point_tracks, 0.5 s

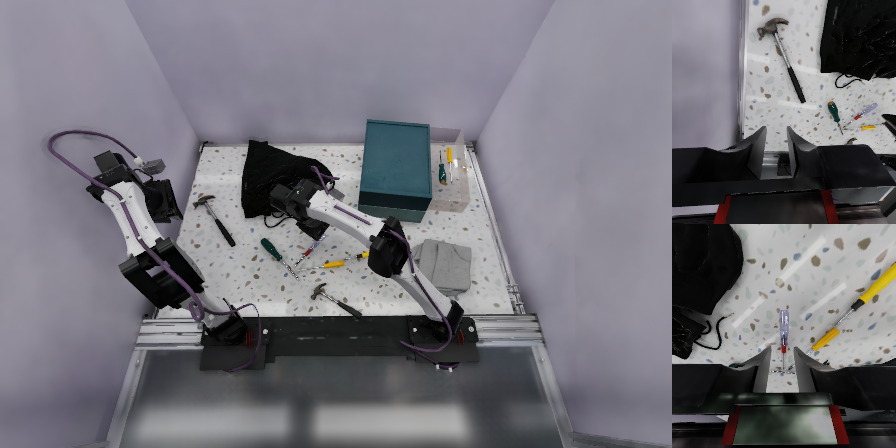R -65 26 988, 23 16 96, 78 57 -28, 37. L -467 -21 887, 2 8 100, 97 -23 0, 30. Camera 964, 0 -49 -87
0: (303.3, 226.5, 0.873)
1: (309.0, 227.1, 0.996)
2: (322.4, 237.3, 0.980)
10: (147.4, 211.6, 0.767)
11: (181.9, 214.6, 0.887)
12: (165.0, 218.6, 0.887)

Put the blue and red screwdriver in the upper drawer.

0: (303.9, 232.9, 0.910)
1: (309.8, 233.1, 1.033)
2: (322.5, 242.9, 1.016)
10: (147.3, 211.6, 0.767)
11: (181.9, 214.6, 0.887)
12: (164.9, 218.6, 0.887)
